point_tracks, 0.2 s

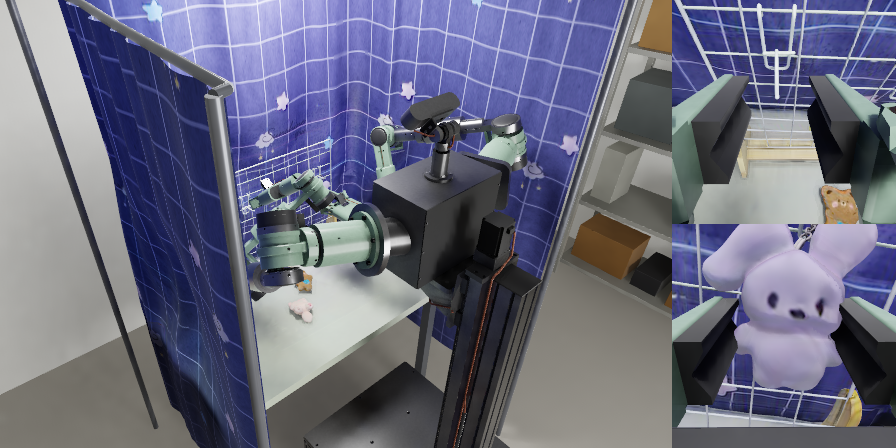R -39 -97 1847, -63 -37 69, 76 -50 42, 46. L -247 -72 1621, -49 15 86, 77 -38 51, 29. Camera 1265, 0 -83 -56
0: (346.2, 209.1, 1.764)
1: (318.5, 202.2, 1.833)
2: (332.2, 193.6, 1.861)
10: (274.2, 194.4, 1.518)
11: (266.4, 199.3, 1.634)
12: (253.6, 204.7, 1.609)

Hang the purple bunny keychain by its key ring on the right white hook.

0: (345.3, 209.4, 1.771)
1: (318.8, 201.7, 1.842)
2: (330.4, 194.6, 1.865)
10: (273.4, 194.5, 1.518)
11: (265.6, 199.4, 1.634)
12: (252.6, 204.9, 1.608)
